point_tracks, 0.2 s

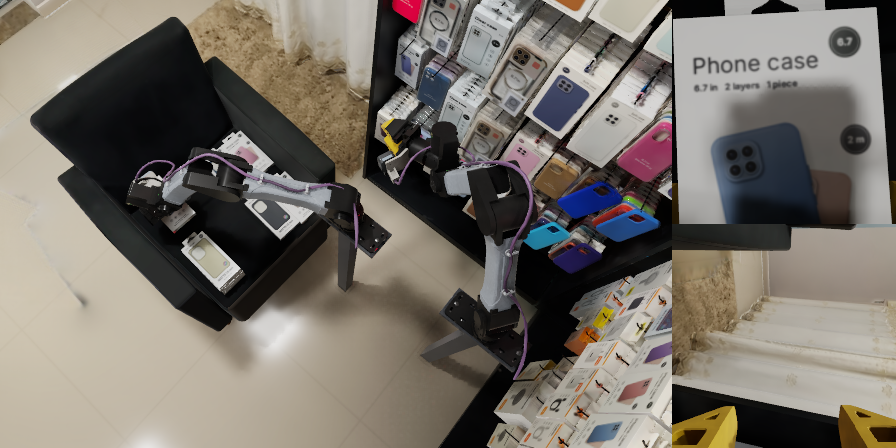R 132 -234 1250, -73 -49 48, -22 -49 -84, 45. L -520 -66 1469, -36 -7 93, 73 -64 23, 88. Camera 1473, 0 -34 -94
0: (425.3, 152.9, 1.193)
1: (388.8, 141.4, 1.277)
2: (385.5, 125.3, 1.223)
10: (166.1, 203.2, 1.357)
11: (179.2, 191.1, 1.482)
12: (150.4, 213.5, 1.457)

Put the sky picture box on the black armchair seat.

0: (425.3, 152.8, 1.193)
1: (388.8, 141.6, 1.277)
2: (385.4, 125.2, 1.222)
10: (171.9, 209.5, 1.406)
11: (182.7, 199.7, 1.530)
12: (158.8, 220.2, 1.507)
